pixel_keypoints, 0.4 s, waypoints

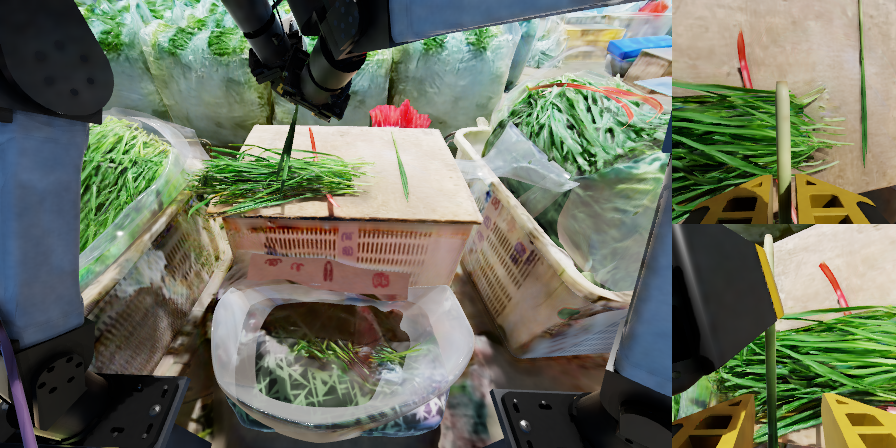R -53 -212 484, -33 -8 94, 87 35 34, 30. L -73 -259 532, 33 32 89, 94 -20 -27, 7. Camera 404, 0 -72 -69

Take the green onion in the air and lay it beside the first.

R481290544448314529476337534 L428213500468298501457303499
